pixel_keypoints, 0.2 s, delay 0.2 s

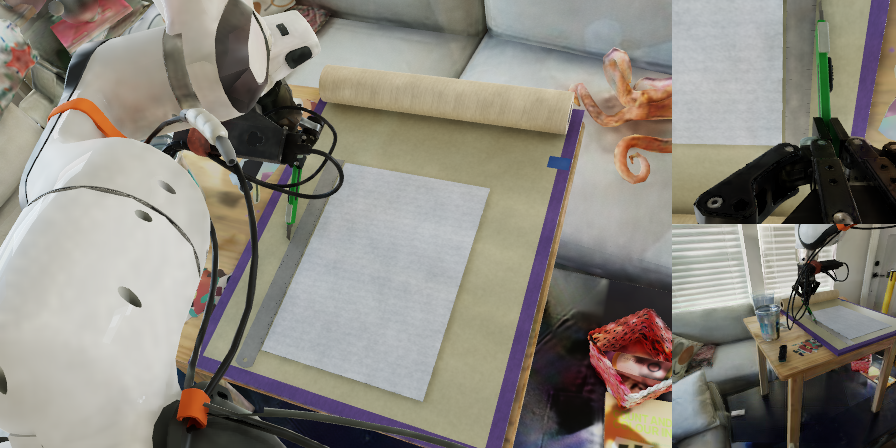R -55 -90 842, 27 47 84, -90 -17 39, 7. Camera 724, -22 -52 -82

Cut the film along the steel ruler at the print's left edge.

R433304509471387511459386507
